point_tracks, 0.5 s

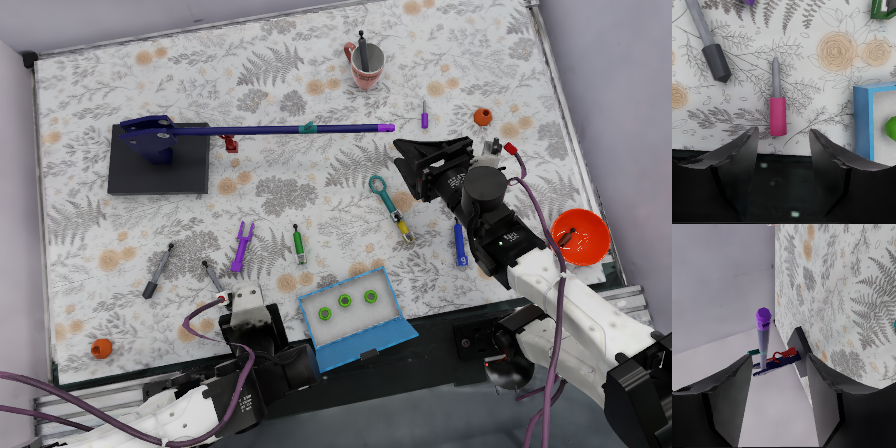R 118 -125 761, -42 -75 52, 12 52 85, 45. L -136 187 801, -14 -46 88, 97 -23 4, 43. Camera 883, 0 -18 -98
0: (441.0, 201.8, 0.698)
1: (403.9, 139.5, 0.733)
2: (403.6, 164.2, 0.788)
10: (261.2, 374.9, 0.696)
11: (278.6, 321.3, 0.803)
12: (245.2, 329.4, 0.800)

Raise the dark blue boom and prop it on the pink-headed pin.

0: (410.3, 199.5, 0.712)
1: (376.9, 133.8, 0.730)
2: (374.1, 156.2, 0.789)
10: (257.7, 374.9, 0.698)
11: (274.0, 320.6, 0.804)
12: (240.6, 329.3, 0.801)
